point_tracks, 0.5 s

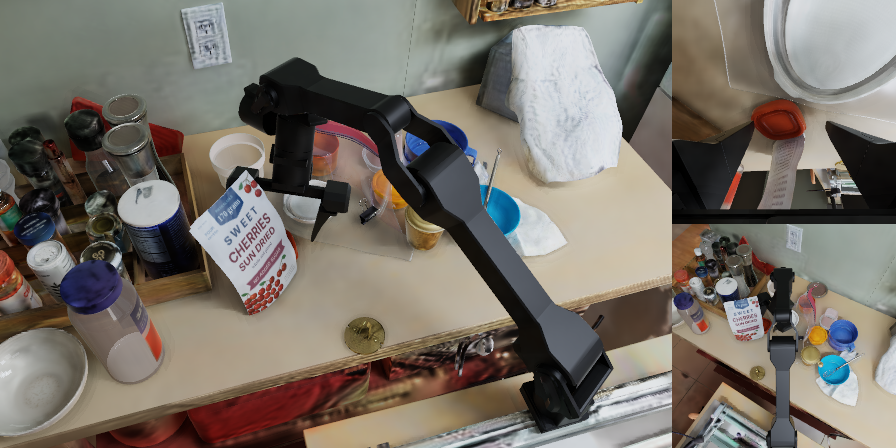R -80 10 877, -13 87 48, 99 15 -1, 84. Camera 712, 0 -64 -77
0: (292.5, 161.3, 0.819)
1: (253.9, 225.6, 0.877)
2: (317.8, 235.4, 0.876)

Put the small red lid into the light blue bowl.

0: (288.7, 158.3, 0.815)
1: (249.7, 218.4, 0.882)
2: (311.9, 234.4, 0.870)
